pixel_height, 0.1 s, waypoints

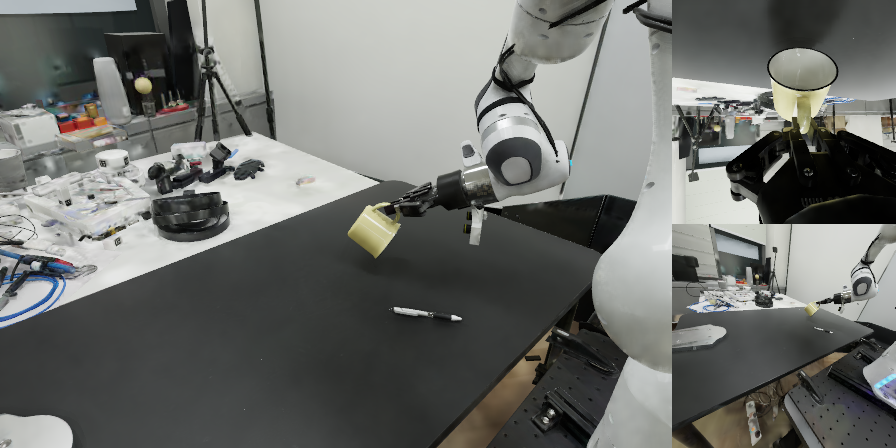R 121 412 856, -84 44 31, -35 0 -94, 17. Camera 559, 0 47 88, 100 0 0

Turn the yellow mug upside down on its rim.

R394210144500500500483
